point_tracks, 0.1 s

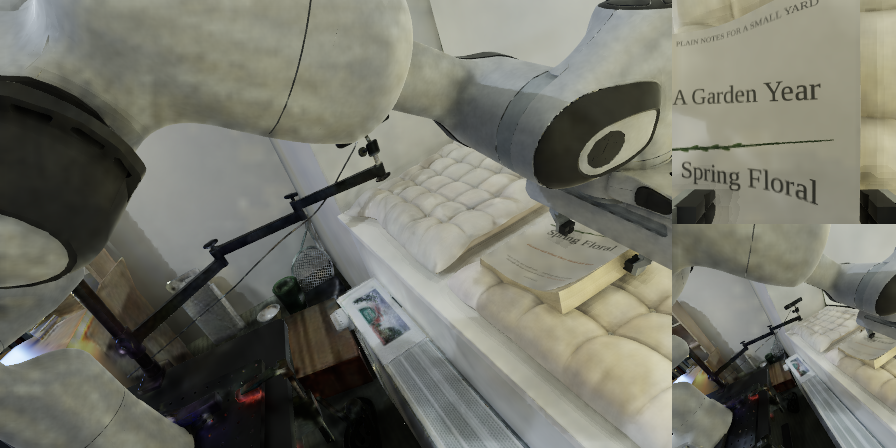R 337 26 463, 30 73 62, 42 48 -77, 78. Camera 445, -39 -81 -43
0: (614.2, 167.2, 0.389)
1: (563.4, 225.6, 0.501)
2: (638.2, 265.7, 0.425)

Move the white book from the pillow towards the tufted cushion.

0: (598.8, 165.7, 0.407)
1: (554.3, 223.2, 0.517)
2: (625.2, 260.5, 0.441)
